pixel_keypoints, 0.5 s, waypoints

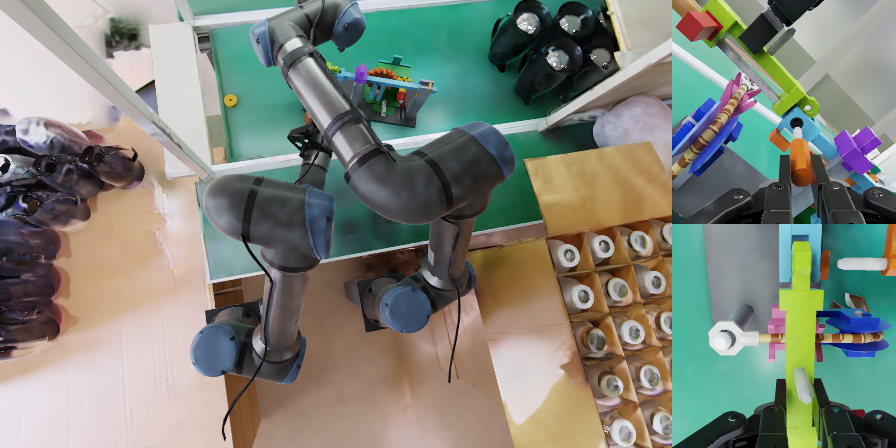R -84 -463 880, -15 16 98, -11 98 -18, 18. L -15 -349 902, 20 -94 27, 76 -2 -65, 15. Camera 994, 8 -15 -99

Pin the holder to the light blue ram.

R473216519471259515470268518 L486375500497320506492323495
